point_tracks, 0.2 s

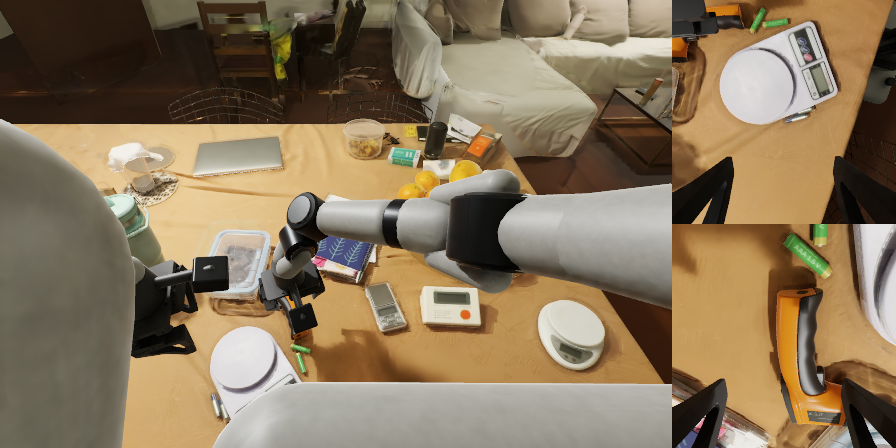R -85 160 700, 3 65 76, -94 28 -21, 72. L -213 150 479, 26 63 73, 25 69 -68, 63. Base. Camera 704, 0 -70 -71
0: (287.5, 269.1, 0.608)
1: (316.2, 292.8, 0.709)
2: (274.2, 307.3, 0.690)
10: (129.2, 286.6, 0.392)
11: (186.9, 355.0, 0.451)
12: (190.1, 303.2, 0.508)
base: (0.000, 0.000, 0.000)

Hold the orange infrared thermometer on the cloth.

0: (286.4, 269.8, 0.611)
1: (315.1, 293.2, 0.712)
2: (273.5, 308.2, 0.692)
10: (129.1, 286.7, 0.392)
11: (187.0, 354.9, 0.451)
12: (190.1, 303.3, 0.507)
